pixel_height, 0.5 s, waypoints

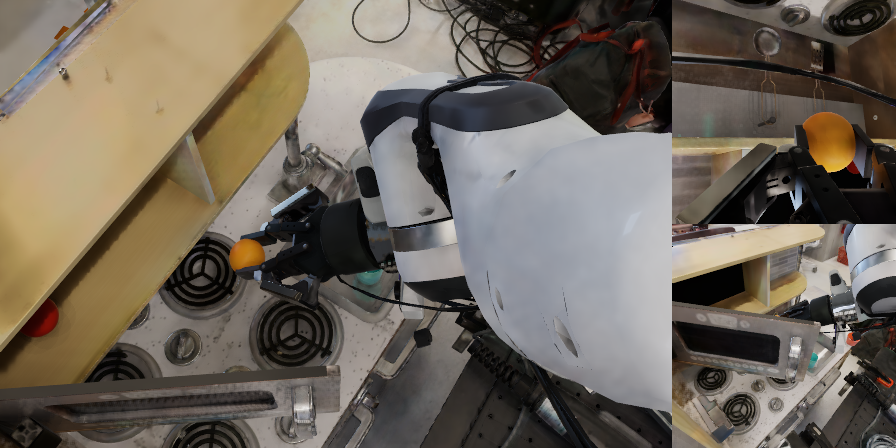R -94 724 287, -84 54 4, -7 -3 -100, 35. Camera 970, 0 91 41, 100 0 0

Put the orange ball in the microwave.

R190266290506505519465
